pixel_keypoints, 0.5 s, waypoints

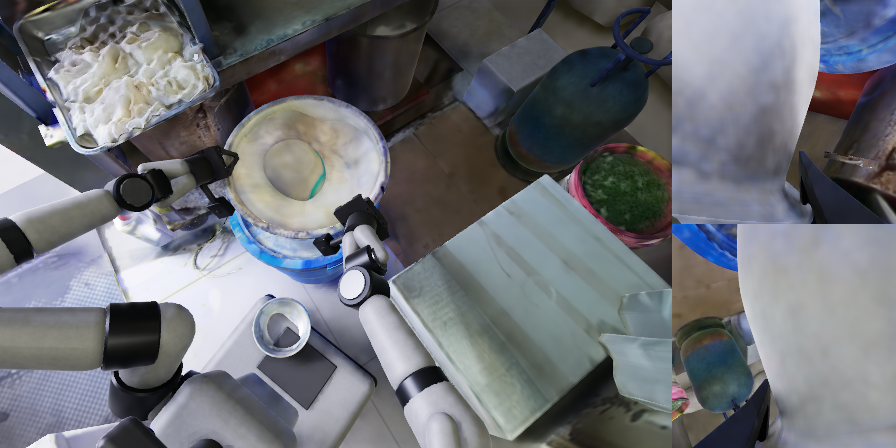R 64 -42 720, 17 -48 86, -61 -74 -30, 14. L -234 -148 759, 40 -39 83, -85 18 49, 16. Camera 1324, 0 -32 -95

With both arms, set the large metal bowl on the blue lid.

R501525588512488572507478579 L349438580384419564389415576
